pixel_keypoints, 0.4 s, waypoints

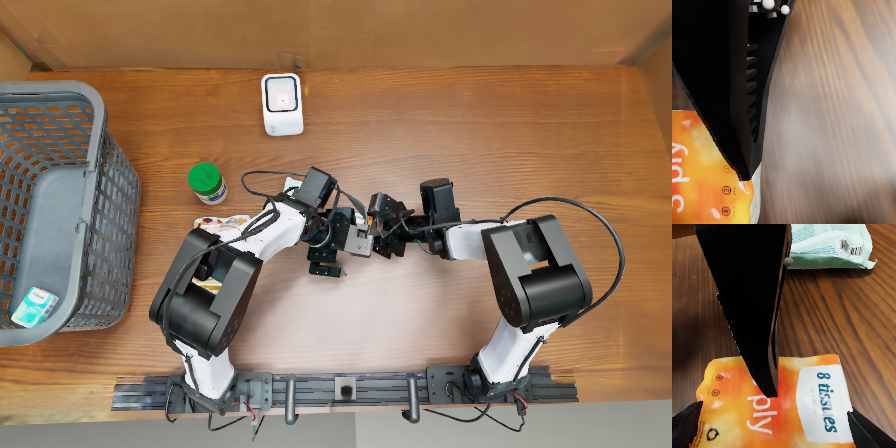R 62 13 920, -86 1 51, 26 -85 45, 65. L 24 56 904, 53 33 78, -18 94 -28, 98. Camera 896, 2 -32 -95

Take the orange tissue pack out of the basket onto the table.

R580509500524532502532487498 L479509486505578486516494489
